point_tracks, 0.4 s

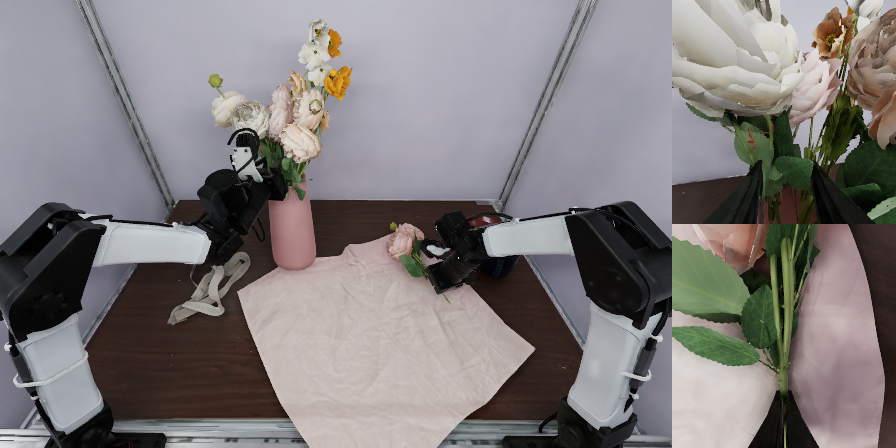R 262 161 824, -13 53 84, 93 -23 29, 3. L -138 -139 714, 29 -75 59, 93 8 -36, 45. Camera 667, 1 -77 -64
0: (457.2, 266.5, 0.724)
1: (432.8, 287.3, 0.821)
2: (440.2, 284.7, 0.828)
10: (251.0, 199.8, 0.643)
11: (287.6, 162.3, 0.703)
12: (262.6, 162.0, 0.726)

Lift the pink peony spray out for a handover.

0: (465.3, 262.3, 0.693)
1: (436.7, 280.5, 0.794)
2: (443.2, 278.3, 0.800)
10: (234.5, 211.1, 0.595)
11: (275.6, 169.9, 0.654)
12: (248.9, 169.4, 0.678)
